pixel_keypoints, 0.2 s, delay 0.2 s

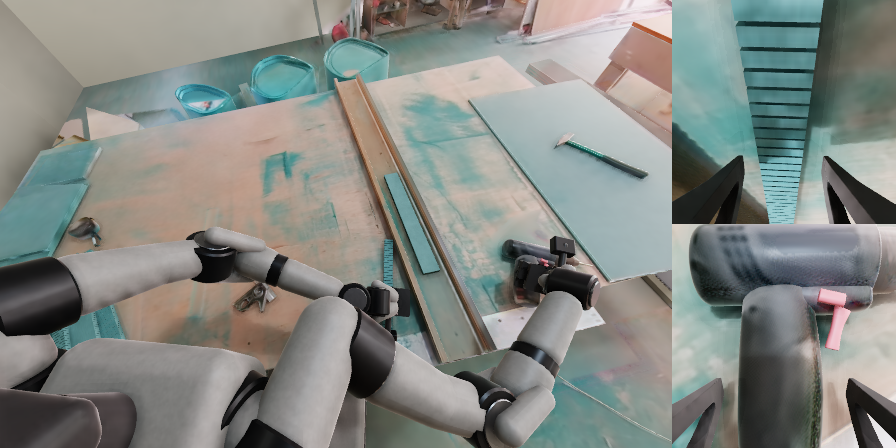R 535 144 684, 25 6 97, 93 25 -26, 78. L 144 214 707, 16 26 95, -98 -3 18, 48. Camera 733, -9 -53 -84

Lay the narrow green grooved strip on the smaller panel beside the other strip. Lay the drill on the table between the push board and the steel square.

R719591522672571520715588517 L553615510538612509565615507
